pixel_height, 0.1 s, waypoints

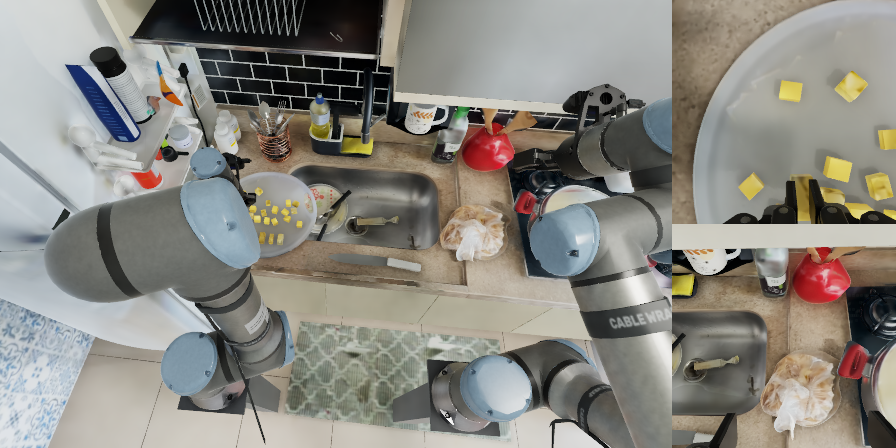R 407 539 447, 3 87 50, 100 2 -8, 88. L -289 917 600, -1 97 24, 100 0 5, 12. Camera 970, 1 86 51, 100 -1 0

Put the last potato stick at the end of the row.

R540169431500500500501 L241231043500513500488
